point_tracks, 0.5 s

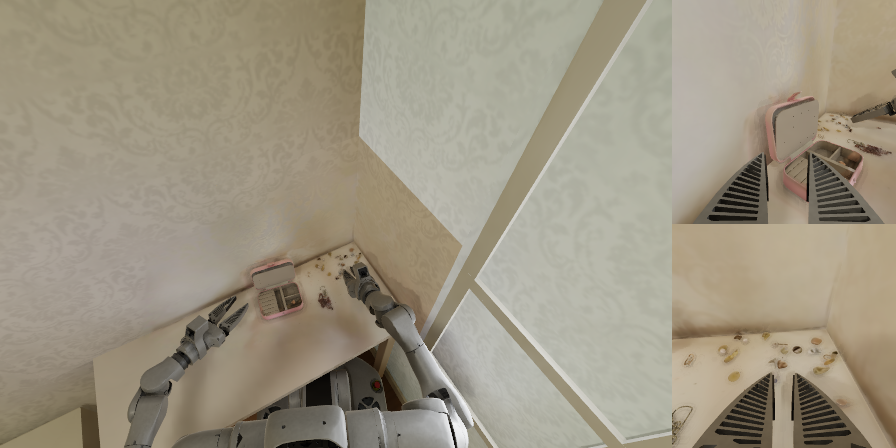R 50 187 1362, -29 -23 93, 93 -29 22, 21. L -338 278 1196, 49 -50 71, 86 38 -32, 46. Camera 1214, -1 -63 -78
0: (359.4, 283.0, 1.251)
1: (343.9, 272.8, 1.358)
2: (353.5, 269.5, 1.367)
10: (213.5, 328.6, 1.111)
11: (246.6, 308.2, 1.185)
12: (231.9, 299.5, 1.207)

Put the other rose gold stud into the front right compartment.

0: (355.2, 276.0, 1.276)
1: (340.1, 266.4, 1.382)
2: (350.0, 263.1, 1.392)
10: (213.5, 328.6, 1.111)
11: (246.7, 308.3, 1.185)
12: (231.7, 299.4, 1.207)
